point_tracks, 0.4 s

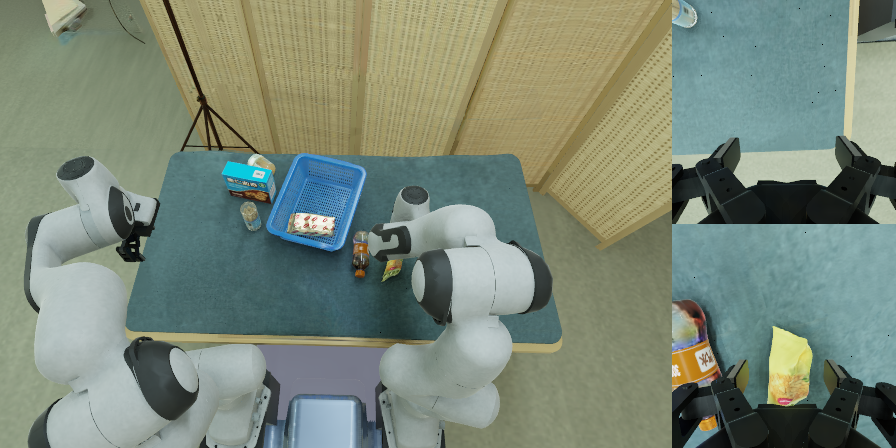R 201 85 1300, 0 49 87, 97 23 -13, 68. L -503 50 1051, -1 48 87, -5 87 -48, 85. Camera 1264, 0 -48 -88
0: (402.7, 232.7, 1.195)
1: (384.1, 246.7, 1.306)
2: (410.7, 253.1, 1.294)
10: (125.0, 220.6, 0.946)
11: (140.0, 261.1, 1.026)
12: (151.3, 225.5, 1.077)

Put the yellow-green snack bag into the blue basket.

0: (402.3, 235.4, 1.200)
1: (383.8, 249.2, 1.310)
2: (410.2, 255.6, 1.299)
10: (125.0, 220.6, 0.946)
11: (140.1, 261.2, 1.026)
12: (151.3, 225.5, 1.077)
